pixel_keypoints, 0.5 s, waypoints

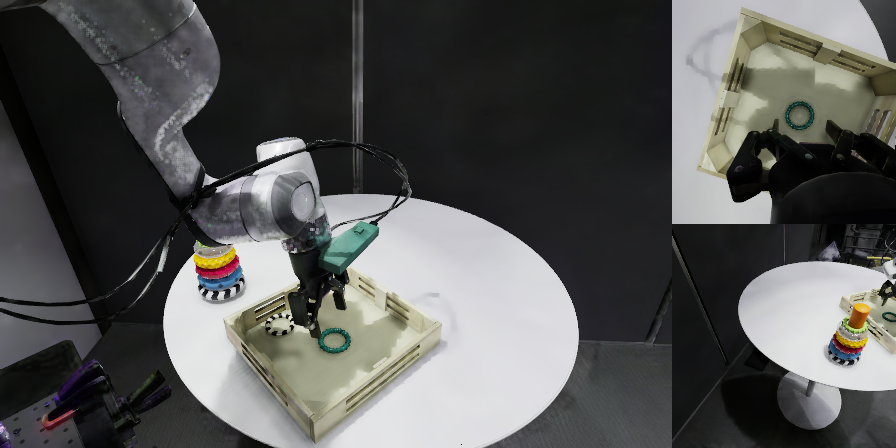R -11 183 736, 23 91 35, -52 42 -74, 84. Camera 568, -2 -87 -49

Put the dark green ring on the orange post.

R482586514512642515482696511
